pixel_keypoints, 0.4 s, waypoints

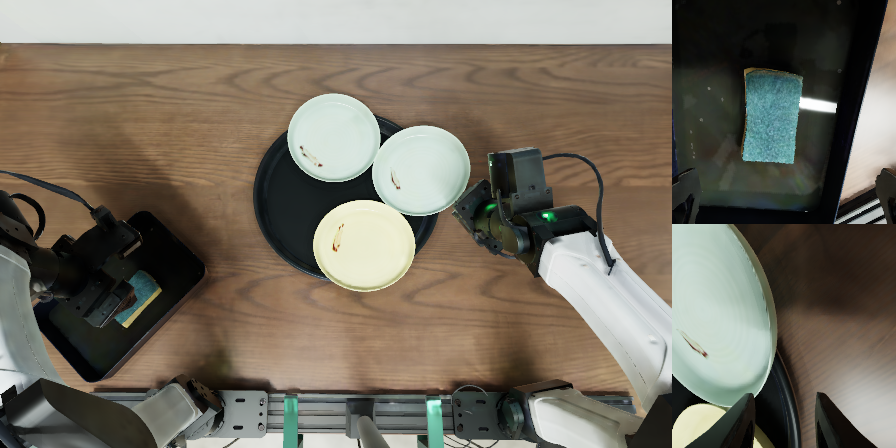R 224 -20 734, -10 -12 99, 67 72 16, 29. L -348 94 657, 8 26 96, 81 54 -22, 85. Camera 787, 0 -33 -94

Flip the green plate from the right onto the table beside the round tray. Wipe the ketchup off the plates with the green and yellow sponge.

R665486491623459492638488492 L213559499285619495243558495
